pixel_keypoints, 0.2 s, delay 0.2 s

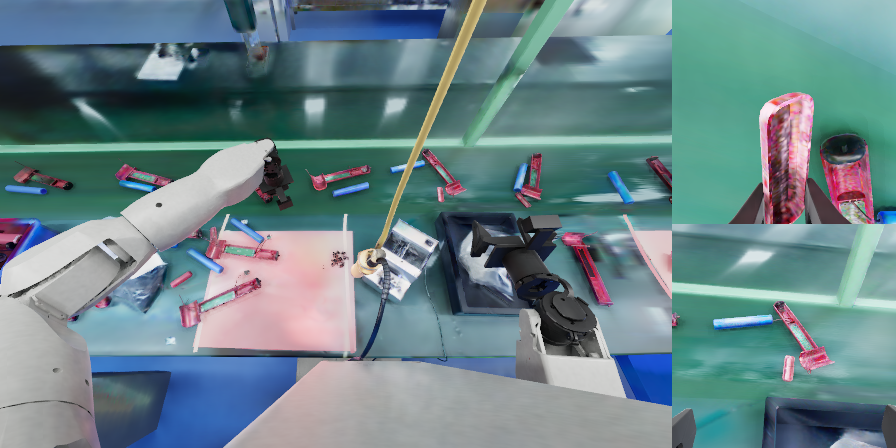R 355 1 513, 5 -71 71, 99 -5 -11, 89. L -196 -113 807, -7 31 95, -90 38 -20, 18. Base. Head 0 62. Camera 748, 0 -46 -89

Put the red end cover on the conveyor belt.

R690570500 L439407548440438540447433539 B500500501 E500500
